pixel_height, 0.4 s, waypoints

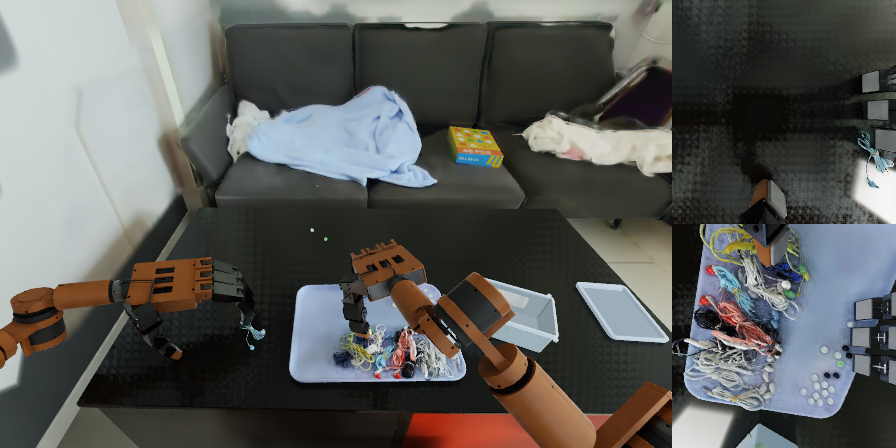R 81 615 448, 11 89 -44, -66 -26 -70, 103, tips -131 -35 145, -211 -152 119, -186 -182 117, -161 -209 104. L -332 652 426, -21 96 -18, 41 25 88, 115, tips -131 42 141, -208 167 92, -184 200 96, -153 224 94. Base. Camera 668, 0 61 79, 100 0 0

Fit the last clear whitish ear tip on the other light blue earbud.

R371318054500500500499t500500500i501500501m500500501r500500500 L192337014499500501499t500500500i500500500m500500501r500500500
